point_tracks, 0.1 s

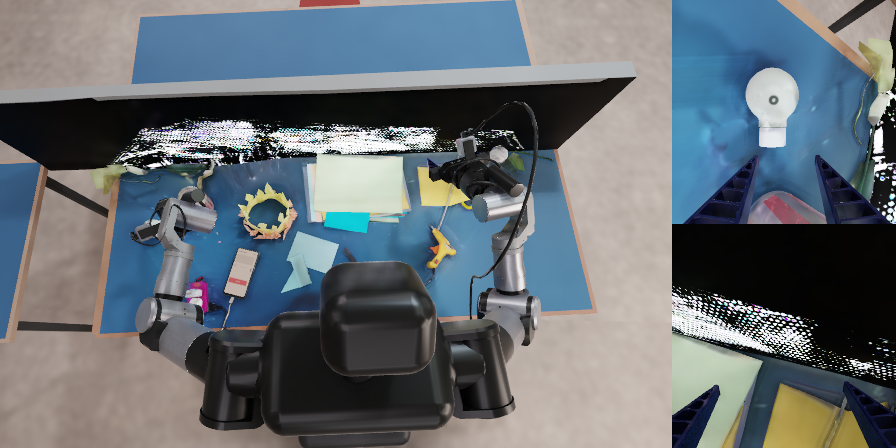R 322 -202 1084, -26 -59 76, 95 -30 9, 103. L -544 -15 1178, -63 4 78, -36 -90 -24, 50. Camera 1209, -1 -29 -96
0: (467.5, 175.5, 0.993)
1: (426.2, 161.3, 1.078)
2: (465.0, 149.3, 1.089)
10: (176.3, 217.2, 1.084)
11: (160.3, 209.3, 1.169)
12: (170.5, 229.1, 1.186)

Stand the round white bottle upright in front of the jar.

10: (177.1, 218.2, 1.093)
11: (161.2, 210.3, 1.178)
12: (171.4, 230.2, 1.195)
